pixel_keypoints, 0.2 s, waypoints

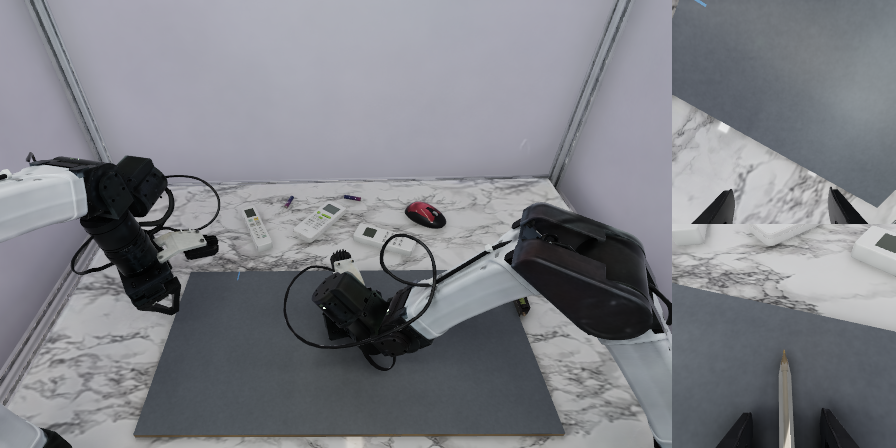R 13 148 802, -22 -7 97, 96 -19 21, 41. L -275 116 689, 15 69 71, 54 55 -64, 55. Camera 656, -1 -76 -65

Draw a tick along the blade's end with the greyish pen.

R525645500502618505512616495 L295536501339631498325584503
